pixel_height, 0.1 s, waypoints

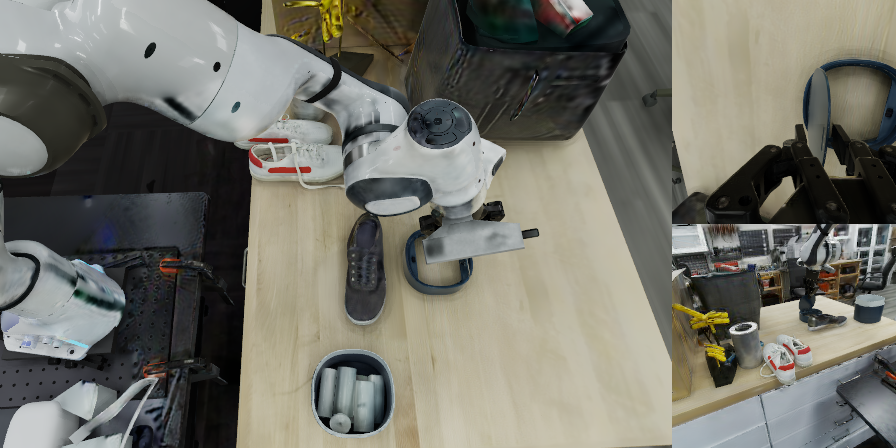R 227 707 335, 34 94 2, -94 34 -5, 30. Camera 845, -1 89 46, 100 1 0

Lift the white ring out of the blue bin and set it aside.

R460229177499501502499
